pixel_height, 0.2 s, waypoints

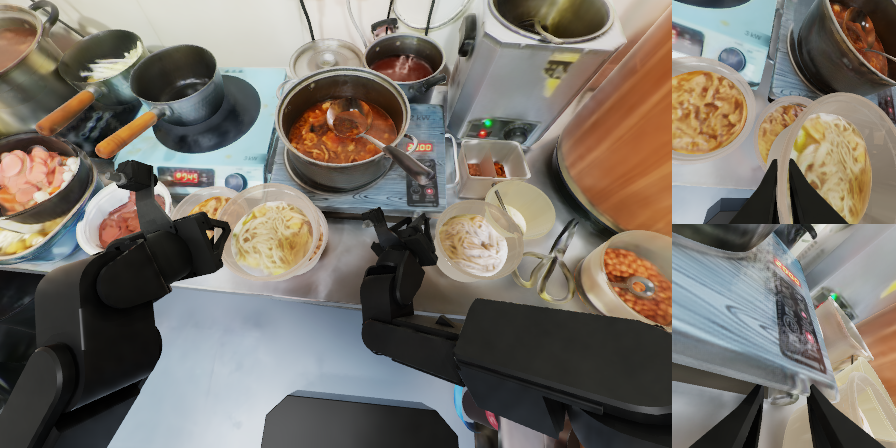R 136 499 244, 44 26 86, 69 -71 -14, 33. L -175 363 168, 23 72 66, 93 -36 7, 8. Camera 552, -3 90 43, 100 4 0

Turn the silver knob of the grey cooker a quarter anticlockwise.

R417221054500501499506 L221230190500500500492
